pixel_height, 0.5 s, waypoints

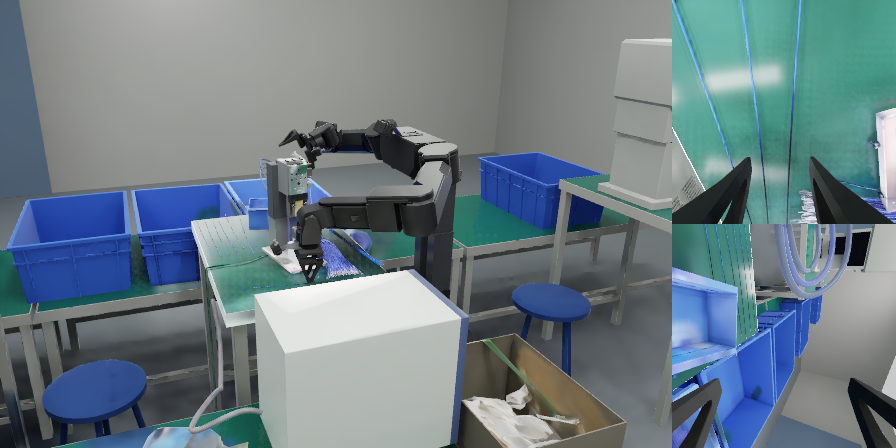R -173 499 2055, -87 37 -32, -35 -93 -13, 99. L -78 707 1516, -2 100 2, -23 -2 97, 45. Camera 739, 0 34 94, 100 0 0

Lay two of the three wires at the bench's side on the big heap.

L310281015497500498501
